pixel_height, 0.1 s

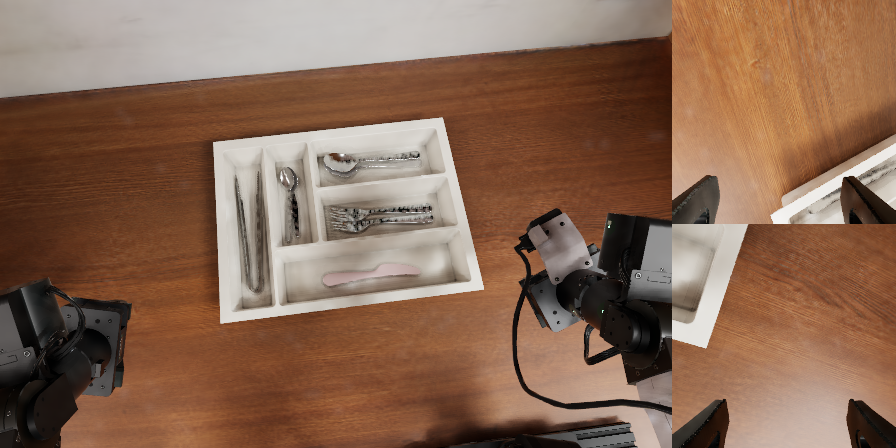R 303 593 127, 5 91 41, 87 -24 43, 59. L -290 593 57, -12 91 41, 15 -39 91, 58. Camera 756, 1 95 32, 100 -1 0

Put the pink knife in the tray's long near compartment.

R551280163500502500501 L115326163500500500501
